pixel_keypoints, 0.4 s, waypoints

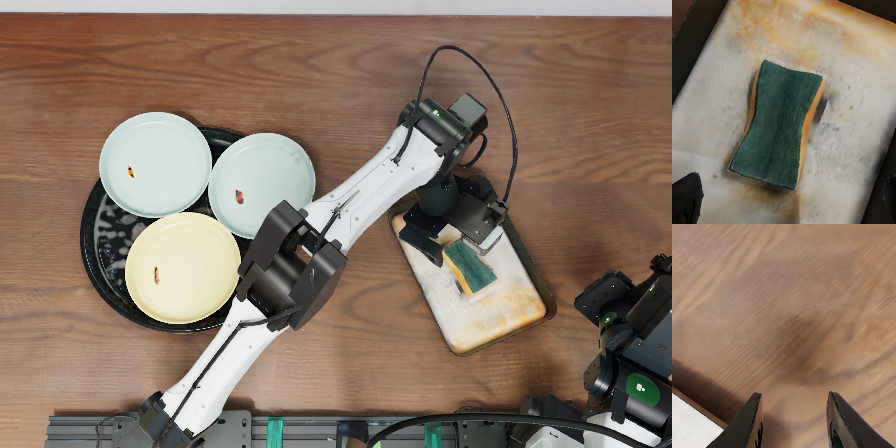R 393 83 781, 36 -39 84, 76 65 -2, 31. L 182 25 856, 38 65 66, -69 67 -26, 87. Camera 906, 1 -32 -95

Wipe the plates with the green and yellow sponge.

R786660500767573500793605500 L616470544612579542656517534
